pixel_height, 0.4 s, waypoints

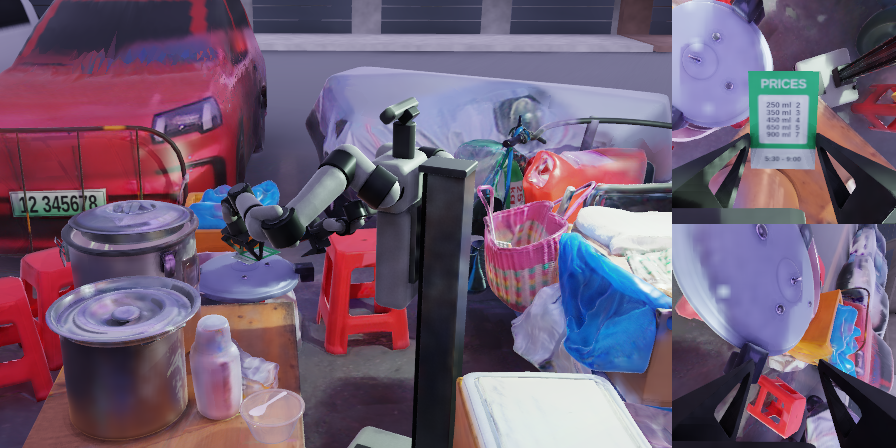R -118 879 2219, -72 60 35, -40 -77 50, 77. L -248 802 1956, 26 93 27, 73 -1 -68, 79. Base. Camera 999, 0 34 94, 100 0 0

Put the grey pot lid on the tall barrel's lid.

R316264051482543505505 L271303075498501505493
